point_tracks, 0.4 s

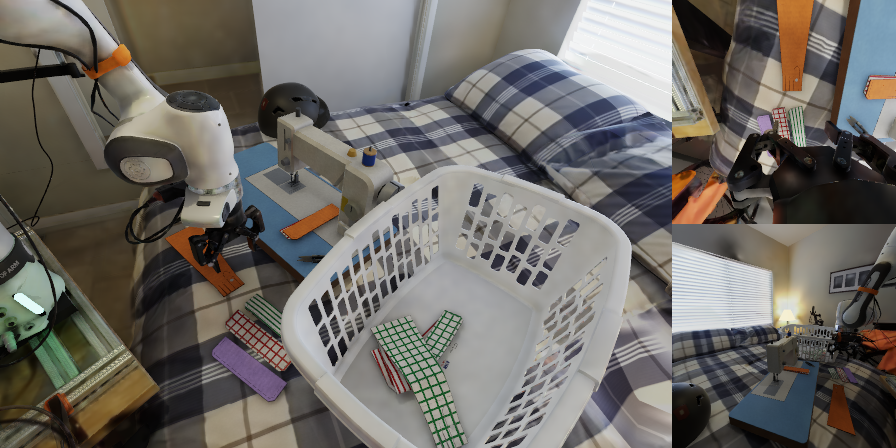R -210 73 739, -2 72 69, 73 -46 51, 78. Camera 732, 2 -71 -70
0: (223.8, 216.4, 0.656)
1: (214.2, 271.4, 0.714)
2: (255.1, 247.2, 0.764)

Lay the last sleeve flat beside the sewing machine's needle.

0: (225.3, 229.2, 0.709)
1: (216.4, 280.5, 0.764)
2: (255.3, 257.7, 0.814)
